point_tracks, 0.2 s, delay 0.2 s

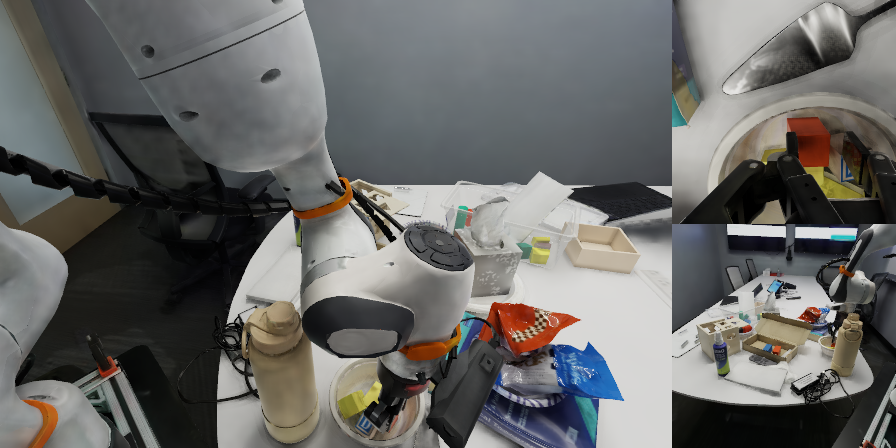R 89 298 521, -3 82 58, -66 42 -63, 38. Camera 587, -3 -85 -53
0: (403.6, 370.1, 0.452)
1: (401.9, 398.9, 0.539)
2: (381.5, 427.4, 0.503)

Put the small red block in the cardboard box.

0: (403.9, 372.4, 0.462)
1: (401.6, 400.3, 0.549)
2: (381.6, 428.3, 0.513)
